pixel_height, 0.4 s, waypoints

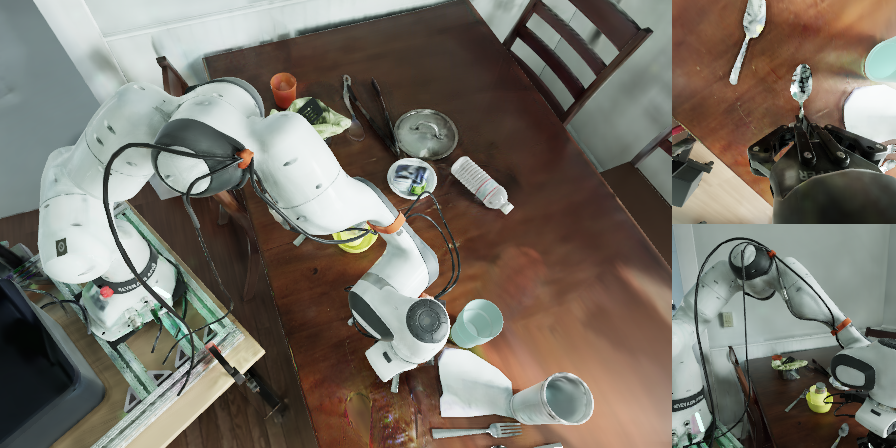R 159 1024 190, 1 100 2, 98 -1 -20, 9. Camera 1066, 1 89 46, 100 -2 0

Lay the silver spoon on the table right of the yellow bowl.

R387280066498544502491
